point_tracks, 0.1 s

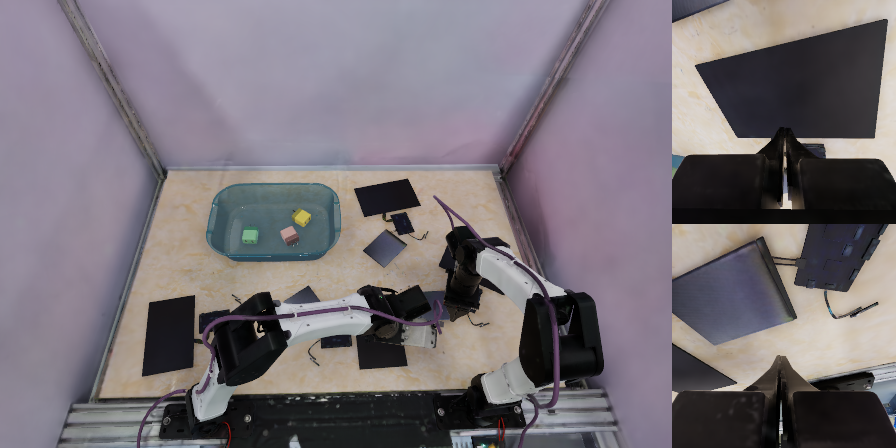R 295 228 943, 5 58 81, 95 21 -21, 0. L 98 256 923, 23 37 90, -16 92 -34, 0. Camera 949, 2 -57 -82
0: (463.8, 293.9, 0.846)
1: (448.8, 313.5, 0.945)
2: (456.9, 315.6, 0.941)
10: (368.1, 320.8, 0.816)
11: (375.2, 331.8, 0.920)
12: (376.2, 323.6, 0.927)

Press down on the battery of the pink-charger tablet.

0: (483.9, 294.2, 0.837)
1: (464.2, 312.9, 0.938)
2: (472.4, 314.4, 0.936)
10: (377.9, 315.3, 0.813)
11: (388.5, 324.1, 0.917)
12: (388.2, 315.7, 0.923)
